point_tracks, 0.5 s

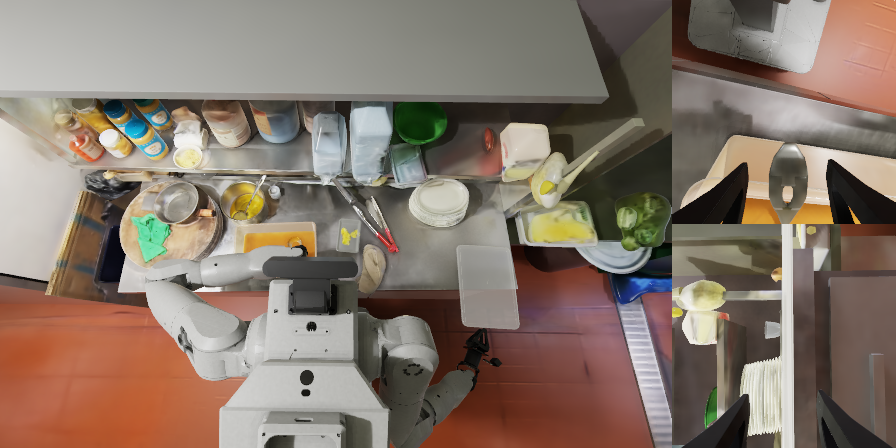R 619 457 1328, 47 -84 29, 0 32 95, 42. L -140 223 1279, -5 51 86, -97 18 -16, 48. Camera 1410, 0 -33 -94
0: (472.4, 358.9, 1.293)
1: (485.4, 331.7, 1.299)
2: (478.9, 331.7, 1.357)
10: (300.2, 267.1, 1.177)
11: (293.4, 280.4, 1.274)
12: (310.0, 277.0, 1.285)

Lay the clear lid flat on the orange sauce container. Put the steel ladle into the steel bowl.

0: (474.2, 354.1, 1.299)
1: (487.1, 327.0, 1.303)
2: (480.6, 327.1, 1.362)
10: (300.4, 266.2, 1.176)
11: (293.4, 279.7, 1.274)
12: (310.3, 276.2, 1.285)
